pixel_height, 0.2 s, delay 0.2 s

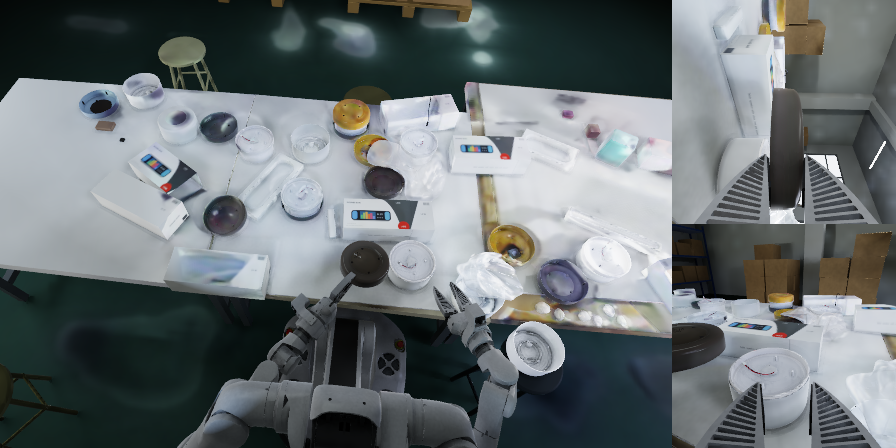R 386 1245 526, -26 34 90, 96 1 28, 51. L 77 1262 564, 62 5 78, 3 -100 4, 36. Camera 1411, 2 85 53, 100 -2 0

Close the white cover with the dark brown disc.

R444289166500500500501 L369274149499508502489
